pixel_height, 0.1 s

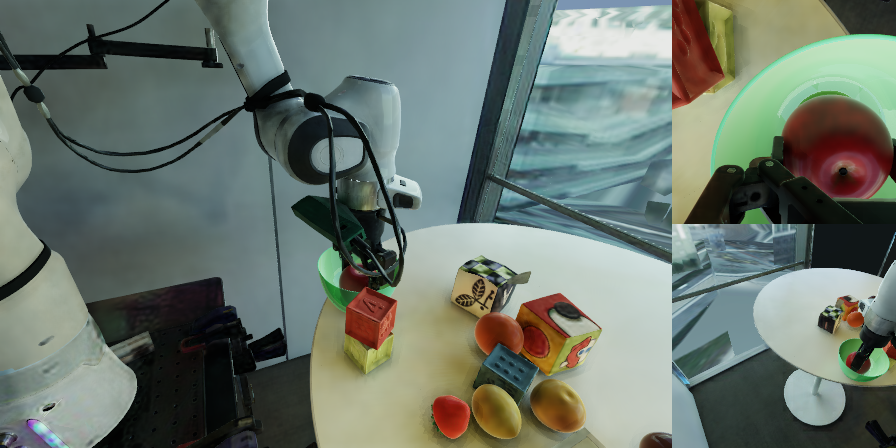R 50 381 467, 0 100 0, -60 0 80, 72. Camera 429, 1 48 87, 100 -2 0

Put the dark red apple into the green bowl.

R358281049500500500460
